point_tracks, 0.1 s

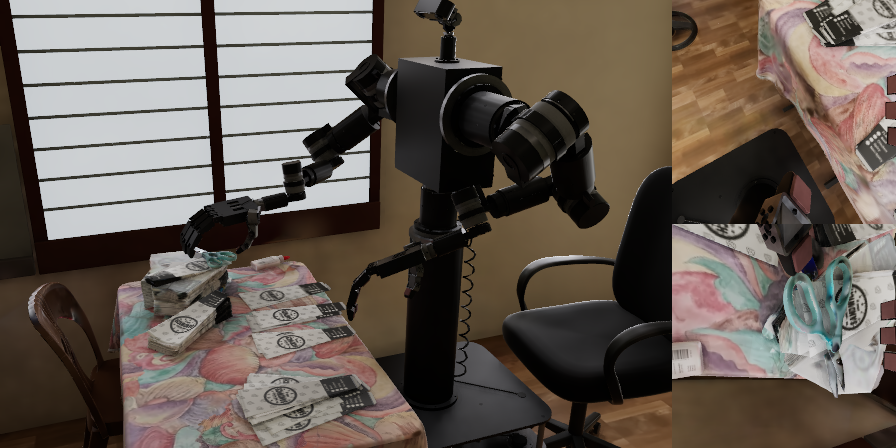R -361 86 2168, -12 76 -64, -92 16 36, 109, tips -36 85 167, 44 203 221, 42 230 197, 43 250 166. L 179 221 1857, -21 45 87, 63 -62 47, 117, tips -33 -92 164, 55 -216 210, 50 -244 186, 47 -261 153. Camera 957, 0 -94 -34
0: (235.3, 222.4, 2.244)
1: (244.4, 246.8, 2.144)
2: (211.1, 252.5, 2.191)
3: (-0.036, 0.085, 0.167)
4: (0.044, 0.203, 0.221)
5: (0.042, 0.230, 0.197)
6: (0.043, 0.250, 0.166)
10: (411.9, 285.9, 1.753)
11: (412.6, 285.4, 1.890)
12: (384.5, 317.8, 1.825)
13: (-0.033, -0.092, 0.164)
14: (0.055, -0.216, 0.210)
15: (0.050, -0.244, 0.186)
16: (0.047, -0.261, 0.153)

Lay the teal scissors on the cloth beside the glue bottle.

0: (235.7, 225.9, 2.250)
1: (244.6, 250.3, 2.149)
2: (211.3, 256.0, 2.197)
4: (0.047, 0.204, 0.222)
5: (0.044, 0.231, 0.198)
6: (0.045, 0.251, 0.167)
10: (411.9, 286.0, 1.753)
11: (412.5, 285.5, 1.889)
12: (384.5, 317.8, 1.825)
13: (-0.033, -0.092, 0.163)
14: (0.054, -0.217, 0.211)
15: (0.049, -0.244, 0.186)
16: (0.046, -0.261, 0.153)
